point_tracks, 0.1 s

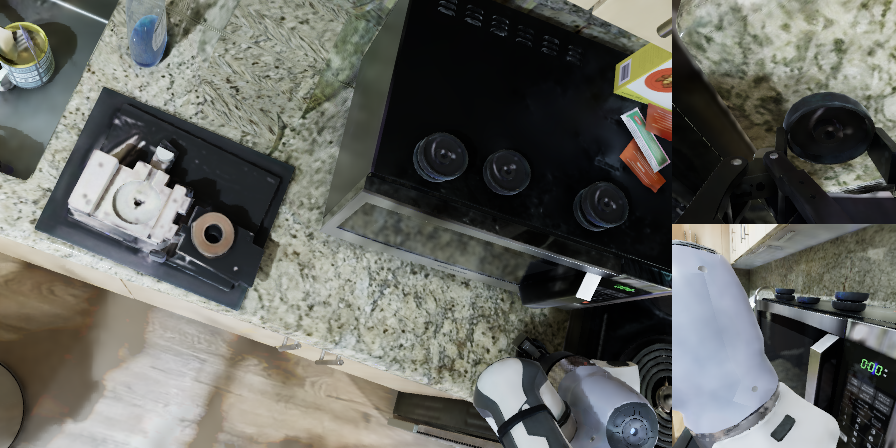R 349 228 1074, -1 -5 100, -76 -65 -4, 61. Camera 1006, 24 -21 -95
0: (561.4, 374.9, 0.954)
1: (552.9, 369.6, 1.075)
2: (518.3, 339.8, 1.072)

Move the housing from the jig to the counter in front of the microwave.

0: (561.4, 374.9, 0.954)
1: (545.5, 363.2, 1.075)
2: (525.7, 346.2, 1.073)
